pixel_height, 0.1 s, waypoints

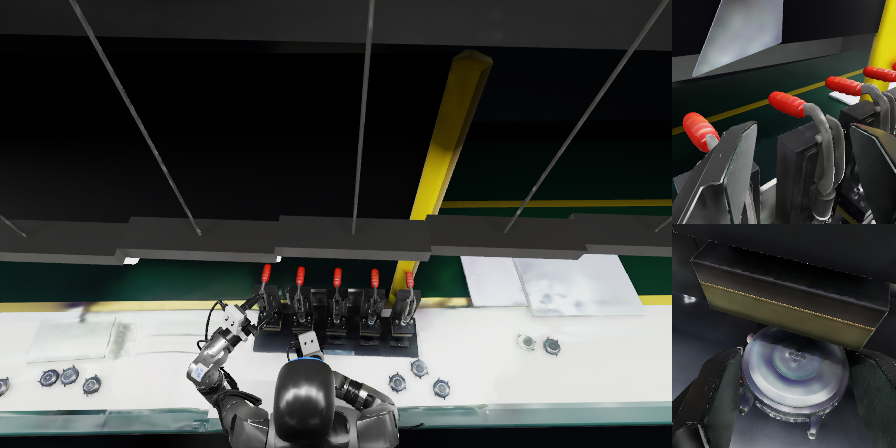R -88 1162 370, -28 44 85, 95 -2 32, 50. L -172 899 371, 67 0 75, 75 -4 -67, 50. Camera 1213, 0 82 57, 100 -1 0

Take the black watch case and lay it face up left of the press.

R308345091503479521490 L254320304513512490512
